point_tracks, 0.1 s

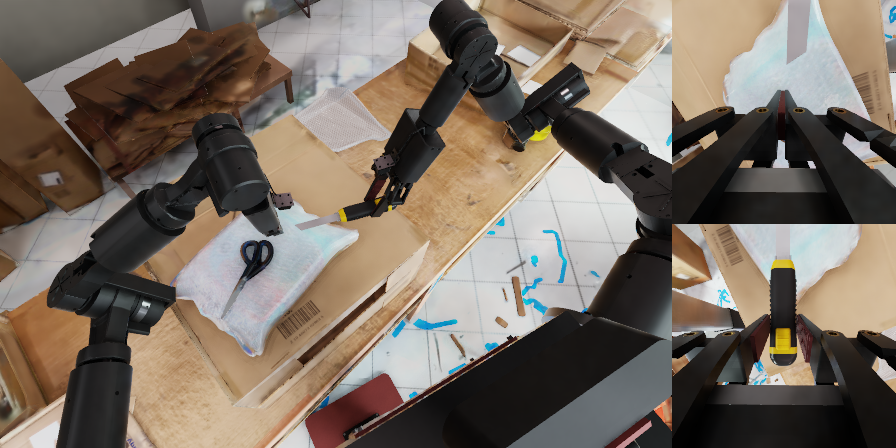R 83 -43 785, -32 57 76, -30 -82 49, 34. L -127 12 775, 5 34 94, 32 89 -33, 0. Camera 1110, 0 -51 -86
0: (399.4, 166.0, 0.694)
1: (378.7, 214.1, 0.772)
2: (370.0, 194.5, 0.798)
10: (263.7, 208.8, 0.662)
11: (278.0, 234.0, 0.772)
12: (275.5, 225.6, 0.779)

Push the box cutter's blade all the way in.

0: (400.3, 164.8, 0.695)
1: (379.3, 211.9, 0.774)
2: (371.6, 194.3, 0.798)
10: (264.9, 208.3, 0.663)
11: (279.0, 233.5, 0.772)
12: (276.5, 225.2, 0.779)
